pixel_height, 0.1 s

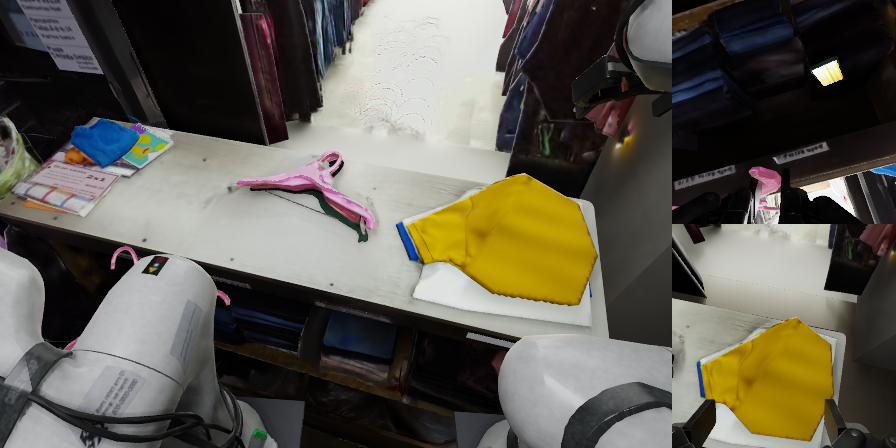R 353 311 438, 7 87 49, 100 -3 -8, 90. L -586 752 296, 27 40 88, -87 -29 40, 20. Camera 1259, -3 77 64, 100 4 0

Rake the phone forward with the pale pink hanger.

L076315561492523494481
